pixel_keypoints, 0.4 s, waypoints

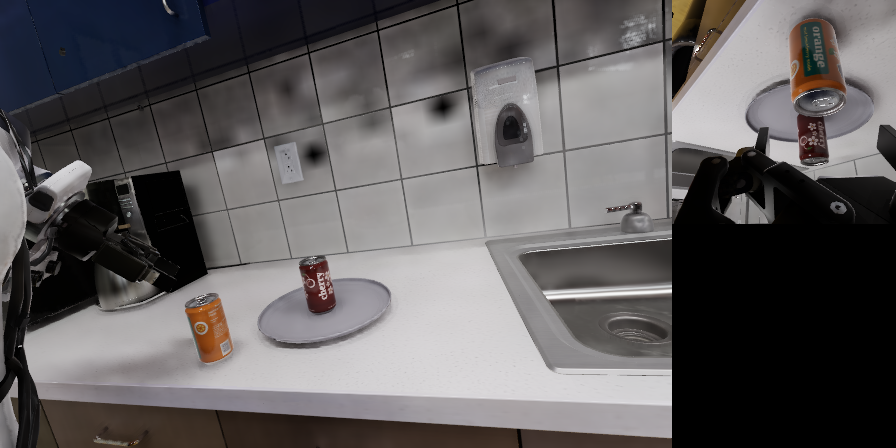R -254 88 518, 73 57 37, -40 -8 91, 87. Camera 275, -19 -97 -17

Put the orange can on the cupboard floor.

R266519510339596505342571512
